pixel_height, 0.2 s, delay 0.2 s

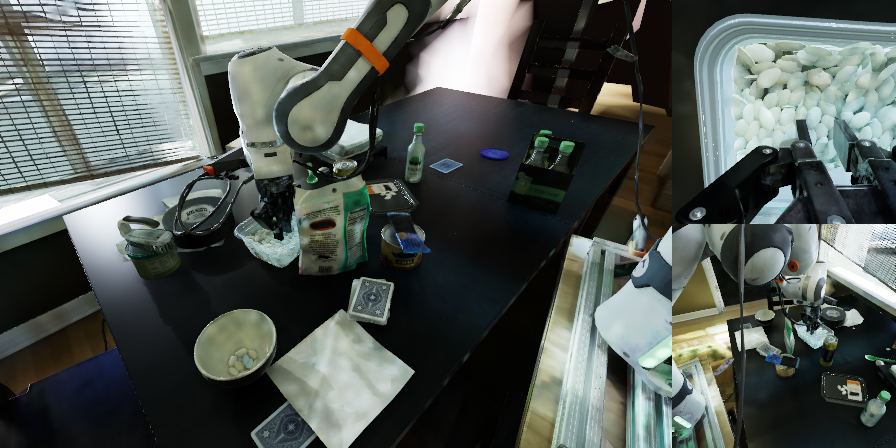R -128 418 559, 1 100 1, 49 -1 87, 24. Camera 467, -2 58 81, 100 3 0

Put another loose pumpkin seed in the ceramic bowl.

R280233043500504500500
